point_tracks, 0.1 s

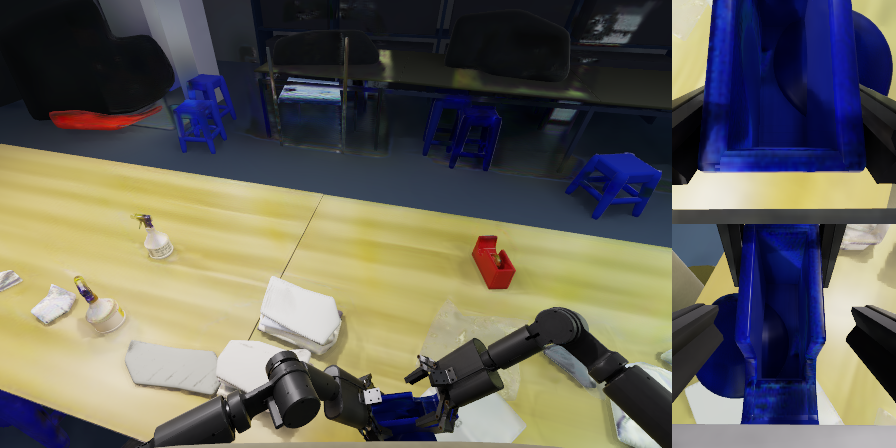R 171 393 706, -60 65 48, -10 -65 75, 75. L 109 438 733, 58 58 57, 10 65 -76, 65. Base. Camera 962, -1 -76 -66
0: (455.4, 379.3, 0.649)
1: (419.8, 425.9, 0.671)
2: (407.6, 380.0, 0.742)
10: (354.6, 401.4, 0.664)
11: (387.6, 436.3, 0.701)
12: (379.6, 395.4, 0.765)
base: (0.000, 0.000, 0.000)

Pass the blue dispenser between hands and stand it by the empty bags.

0: (456.4, 378.8, 0.647)
1: (420.8, 426.2, 0.668)
2: (408.2, 378.8, 0.741)
10: (354.6, 401.4, 0.664)
11: (385.5, 425.9, 0.716)
12: (381.4, 404.7, 0.750)
base: (0.000, 0.000, 0.001)
